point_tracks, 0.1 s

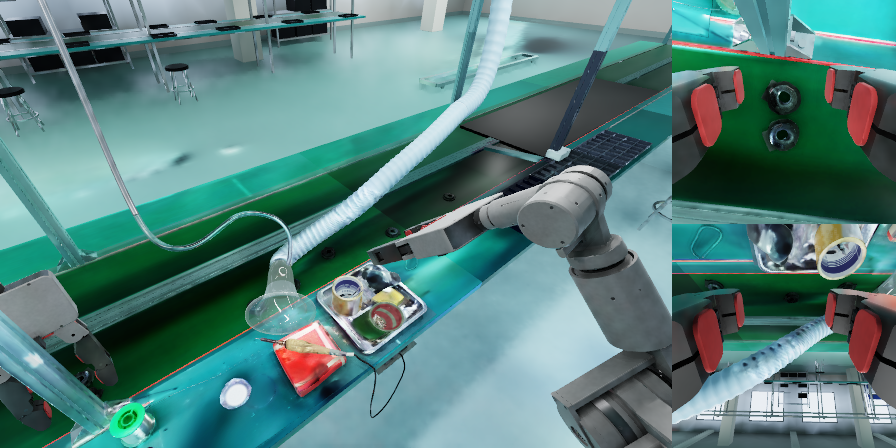R 148 55 819, -39 22 89, -81 38 -45, 106. L -572 382 709, 22 88 42, -75 43 -51, 106. Base. Camera 789, -1 -77 -63
0: (423.4, 236.6, 0.712)
1: (411.2, 235.7, 0.847)
2: (375.3, 255.9, 0.791)
10: (45.7, 358.2, 0.659)
11: (43.5, 417.3, 0.677)
12: (109.5, 377.3, 0.742)
base: (0.000, 0.000, 0.000)

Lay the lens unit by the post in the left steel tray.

0: (423.5, 236.5, 0.712)
1: (411.3, 235.6, 0.847)
2: (375.3, 255.8, 0.791)
10: (46.0, 358.9, 0.661)
11: (44.4, 418.1, 0.679)
12: (109.8, 377.2, 0.745)
